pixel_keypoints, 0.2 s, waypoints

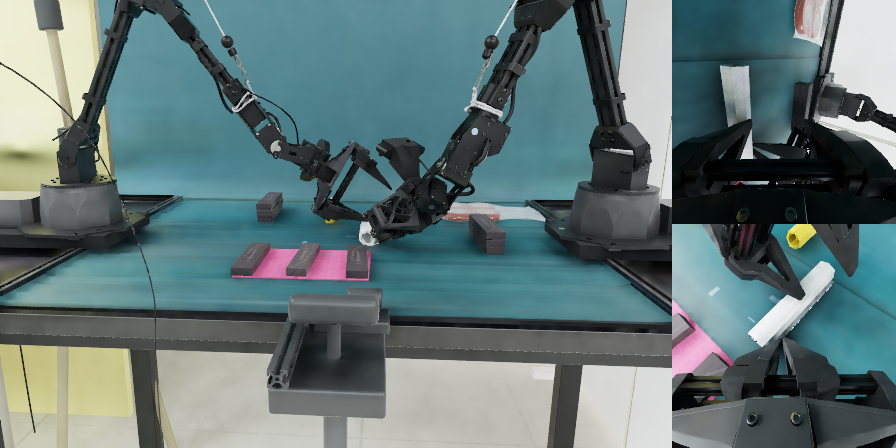R 83 22 979, -46 48 75, 79 -15 59, 0. L 76 -42 1032, 86 47 18, 50 -85 -17, 66. Camera 265, 0 -97 -23

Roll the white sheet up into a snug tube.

R584472503542524503550521503 L488423502554441502529502503
